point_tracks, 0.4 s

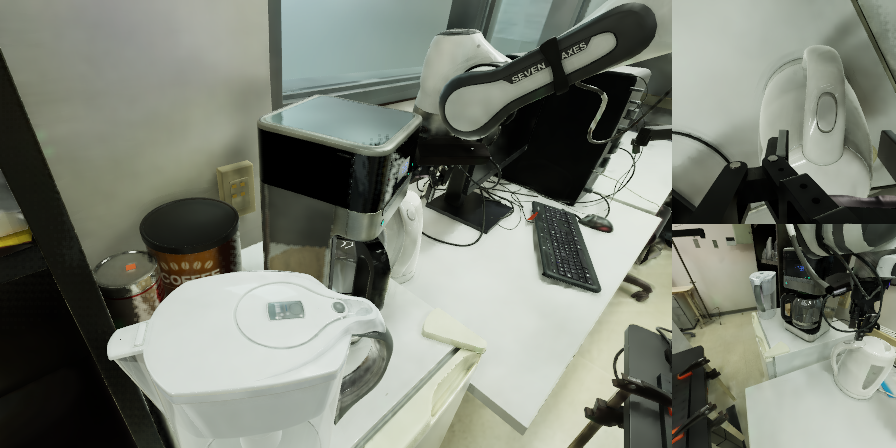R 176 -59 811, -8 77 63, -99 3 -17, 66. Camera 650, 7 -83 -55
0: (425.9, 150.4, 0.735)
1: (430.9, 197.6, 0.818)
2: (395.1, 198.3, 0.803)

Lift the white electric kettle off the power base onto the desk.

0: (421.8, 169.8, 0.759)
1: (426.9, 214.1, 0.841)
2: (391.9, 214.7, 0.827)
